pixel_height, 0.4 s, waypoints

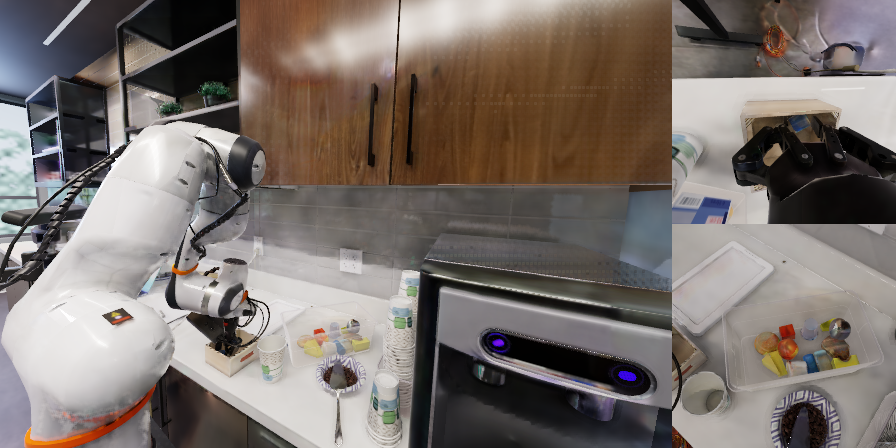R -372 528 744, -20 97 11, -85 -23 48, 43. Camera 558, 0 10 99, 100 -2 0

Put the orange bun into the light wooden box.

R222353032500500500506
